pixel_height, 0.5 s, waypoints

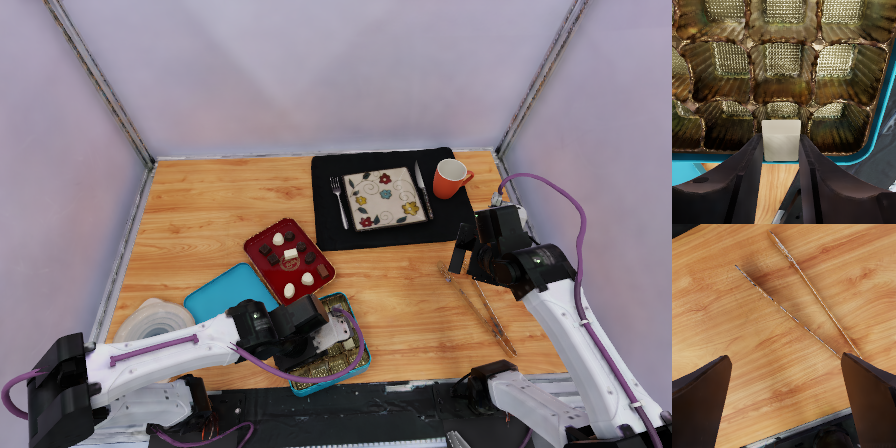R 310 690 343, 21 80 56, 95 -3 -31, 84. L -77 800 190, 31 94 12, 35 0 -94, 26. Camera 874, 1 83 55, 100 -1 0

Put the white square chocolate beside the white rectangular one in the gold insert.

R479269184 L296358059499501501489
